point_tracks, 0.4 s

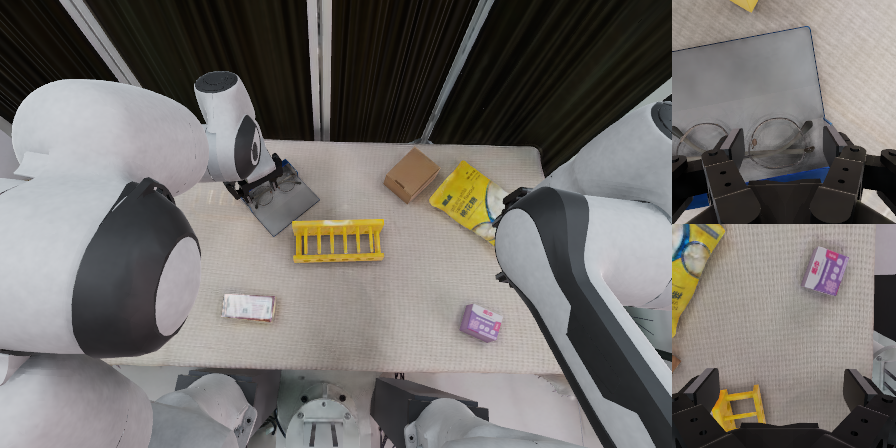R 274 44 600, -7 38 92, -11 92 -38, 85. L -182 -79 875, 4 47 88, -84 50 -23, 57. Camera 867, 4 -34 -94
0: (544.2, 222.9, 0.489)
1: (498.8, 221.5, 0.620)
2: (503.2, 281.3, 0.580)
10: (248.4, 160.8, 0.769)
11: (246.6, 199.3, 0.866)
12: (274.7, 184.1, 0.884)

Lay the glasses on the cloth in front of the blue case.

10: (249.0, 160.3, 0.774)
11: (248.2, 199.1, 0.871)
12: (276.1, 183.9, 0.888)
